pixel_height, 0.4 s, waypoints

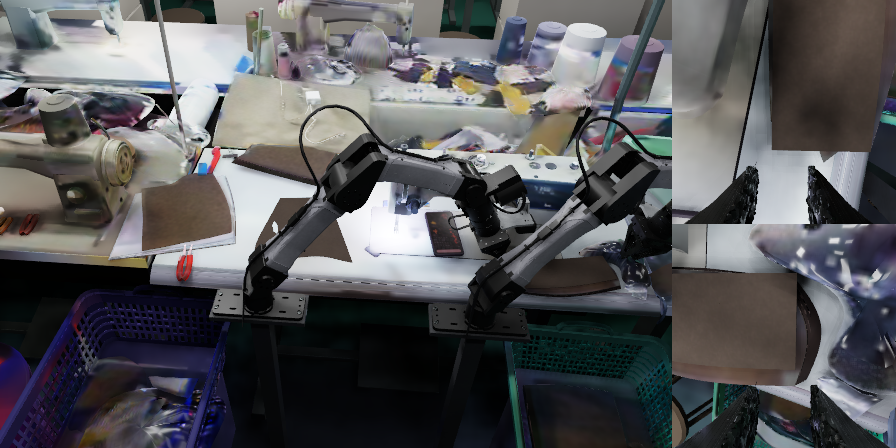R 671 900 892, -32 94 11, 95 31 9, 29. L 375 907 911, 45 89 10, 9 6 -99, 28. Camera 986, 0 67 74, 100 0 0

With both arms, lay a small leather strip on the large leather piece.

R616259054500498497499 L508256049503498501501
